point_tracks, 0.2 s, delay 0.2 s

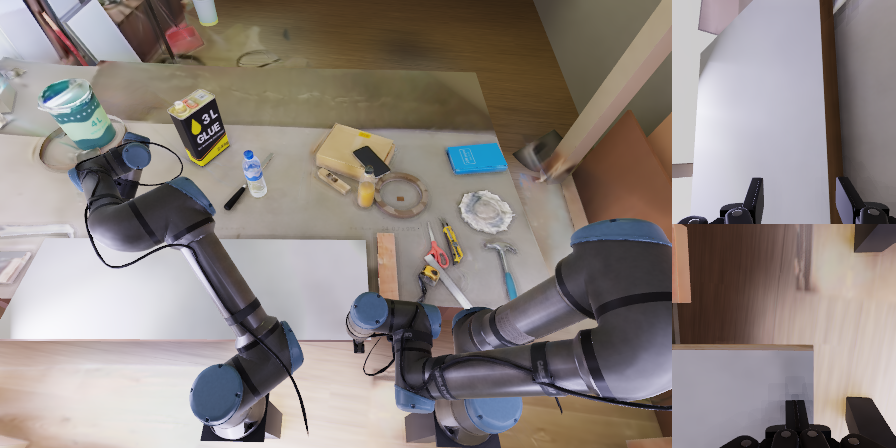R 60 318 1012, -2 46 89, 0 89 -46, 0. L -752 11 1178, -35 93 11, -1 -12 99, 52. Camera 1057, 1 -56 -83
0: (360.1, 325.6, 0.905)
1: (356.8, 330.3, 1.016)
2: (356.9, 337.5, 1.007)
10: (122.6, 193.9, 1.165)
11: (119.2, 226.1, 1.213)
12: (105.8, 228.8, 1.142)

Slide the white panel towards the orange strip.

0: (360.2, 325.6, 0.905)
1: (356.9, 330.3, 1.016)
2: (357.1, 337.5, 1.007)
10: (127.0, 199.6, 1.190)
11: (122.4, 231.7, 1.233)
12: (109.4, 233.5, 1.161)
